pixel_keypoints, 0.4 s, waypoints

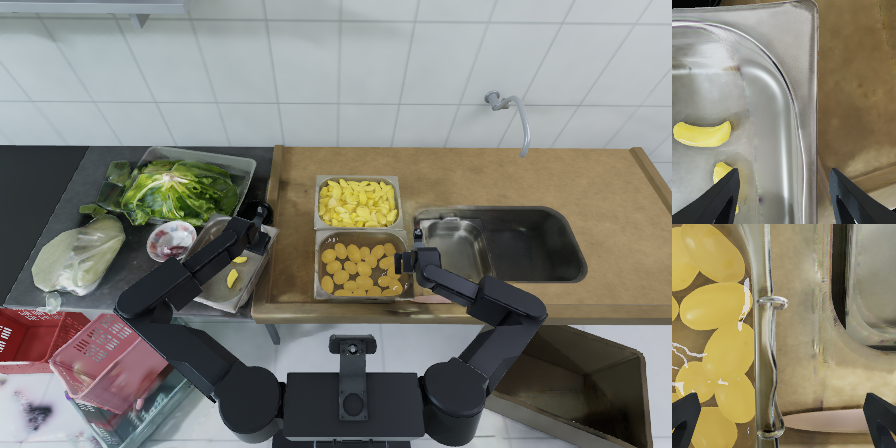R 260 143 1195, 0 28 96, 100 0 0, 100. L -257 76 1175, 7 37 93, 94 30 -19, 56. Camera 1352, 1 -56 -83

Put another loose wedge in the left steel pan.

R585554500560564500593564500 L457483537473508535455499533
